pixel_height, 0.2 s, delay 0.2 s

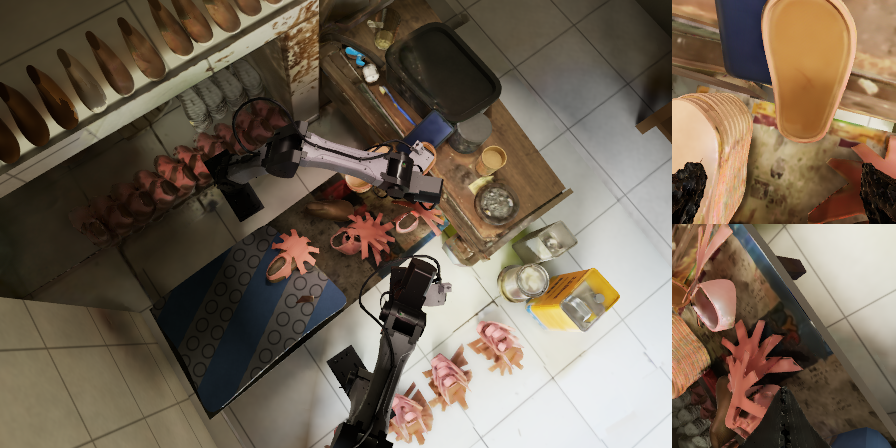R 168 1150 138, 12 88 46, -3 47 -88, 0. L 181 1190 414, 20 86 46, 79 13 -59, 87. Camera 1311, 0 97 23, 100 0 0

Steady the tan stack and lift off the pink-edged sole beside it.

R404276162 L414167119517498474501
